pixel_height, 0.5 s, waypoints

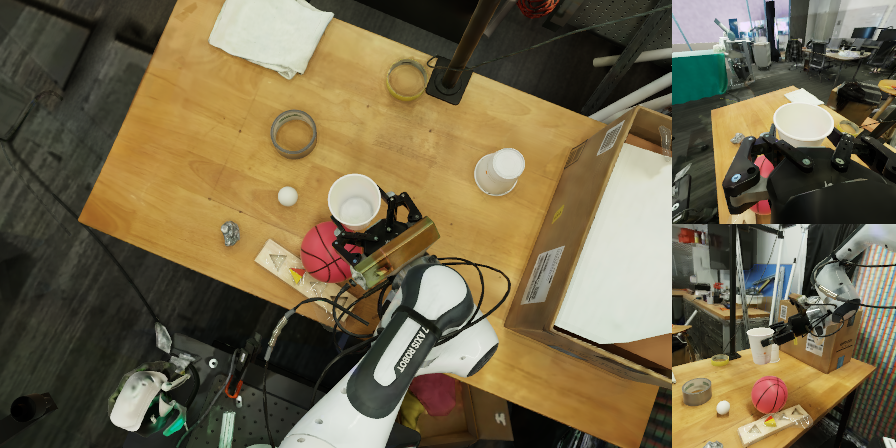R 29 1139 187, -54 39 74, 81 1 58, 82. Camera 1361, 0 99 13, 100 0 0

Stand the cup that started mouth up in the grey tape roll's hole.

R330155195504479503501
